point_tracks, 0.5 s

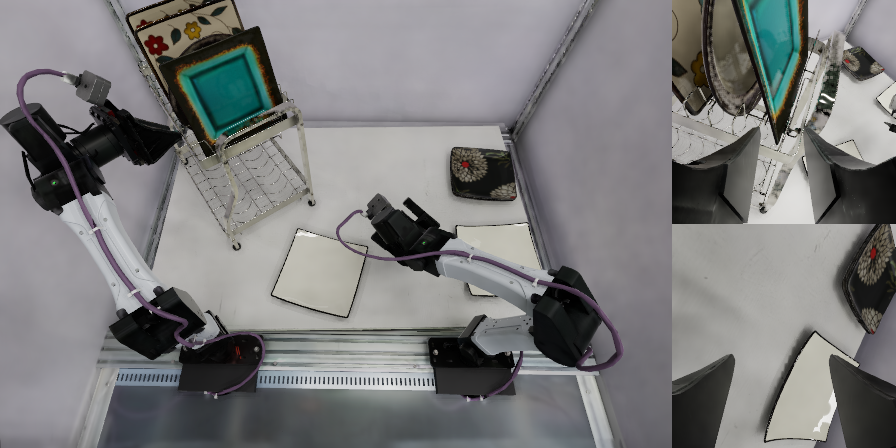R 197 15 935, 11 -35 93, 62 -71 -34, 79. L -320 -176 695, 64 -61 46, 76 44 -48, 38. Camera 969, -1 -49 -87
0: (418.0, 249.5, 0.824)
1: (400.1, 243.5, 0.952)
2: (427.2, 216.1, 0.919)
10: (107.4, 164.9, 0.639)
11: (174.9, 135.7, 0.681)
12: (158.4, 126.0, 0.709)

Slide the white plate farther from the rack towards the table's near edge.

0: (436.6, 229.9, 0.850)
1: (412.5, 236.4, 0.975)
2: (443.6, 213.9, 0.964)
10: (107.4, 164.9, 0.639)
11: (174.9, 135.7, 0.681)
12: (158.4, 126.0, 0.708)
